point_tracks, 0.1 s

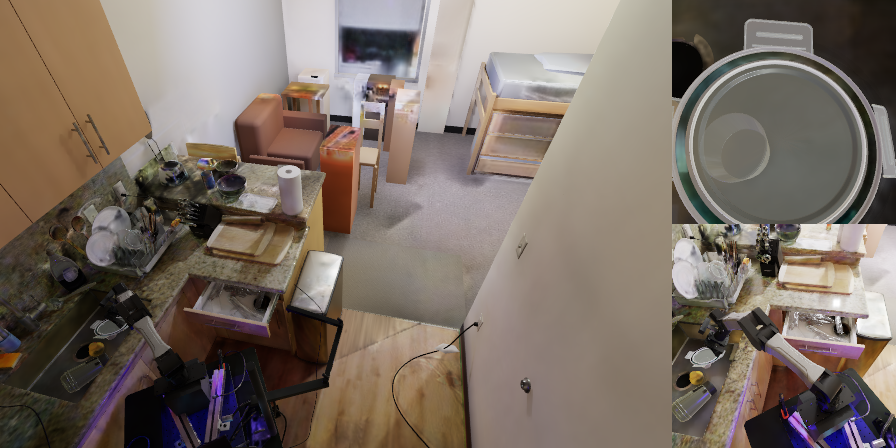R -1108 509 1769, -64 61 47, 8 -56 82, 74. Camera 1499, 0 -73 -68
0: (133.1, 309.9, 1.712)
1: (119.6, 328.3, 1.730)
2: (130.3, 314.0, 1.808)

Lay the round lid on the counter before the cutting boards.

0: (133.4, 310.1, 1.712)
1: (119.9, 328.6, 1.730)
2: (130.6, 314.3, 1.808)
